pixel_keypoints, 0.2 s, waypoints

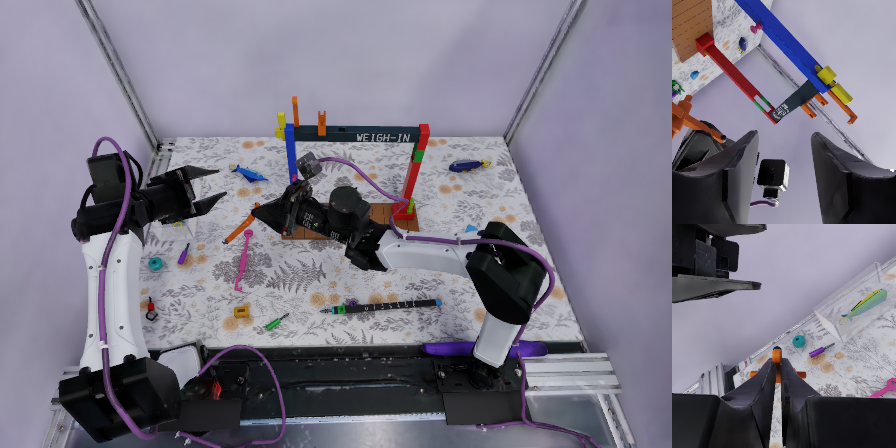R -157 -29 777, -92 -37 14, 29 -40 87, 6. L -239 -76 752, 42 -30 85, -28 -94 -20, 41. Camera 899, 2 -57 -82

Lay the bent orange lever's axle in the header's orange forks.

R470491498418444482422440477 L331465500374418499385466501
